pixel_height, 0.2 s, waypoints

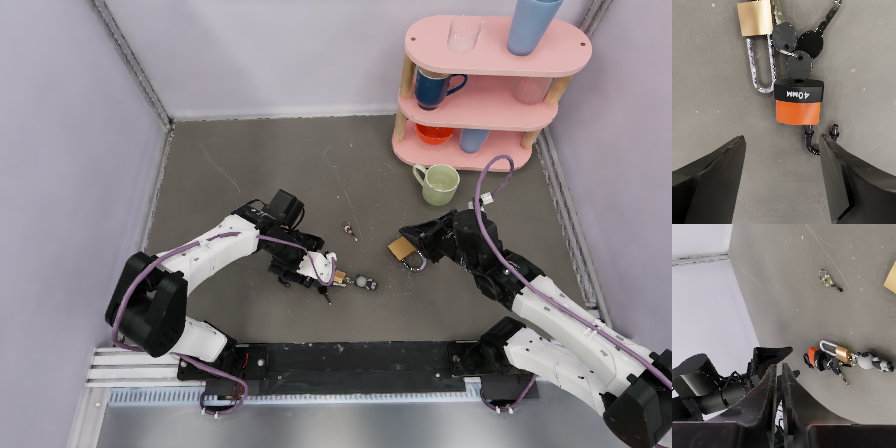R 125 778 408, -45 48 75, 36 87 -34, 5. L -118 899 385, 45 89 -6, -44 17 -88, 59. Camera 975, -3 88 48, 100 4 0

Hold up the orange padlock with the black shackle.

R408230197500500500499 L301265074499500500501
